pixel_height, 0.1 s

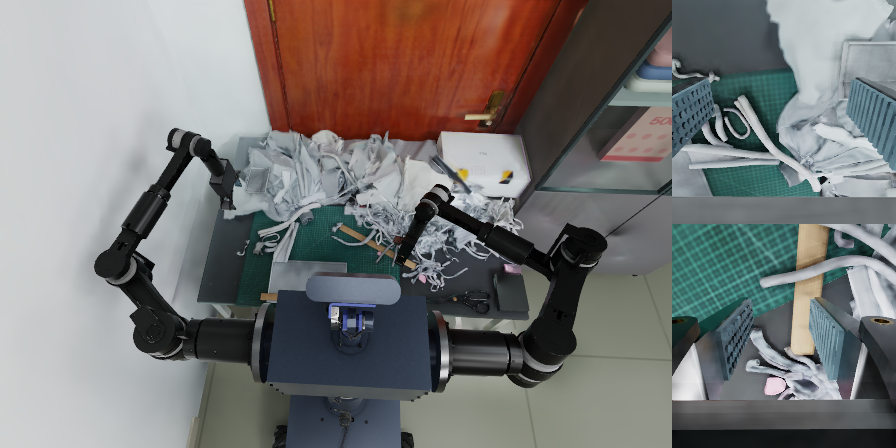R 229 1293 574, -5 100 2, 48 0 87, 39. L -374 1161 759, 1 98 17, 14 -17 97, 82. Camera 1360, -1 87 49, 100 1 0

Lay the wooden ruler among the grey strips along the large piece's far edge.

R406257049500505499502 L236197198500500500502
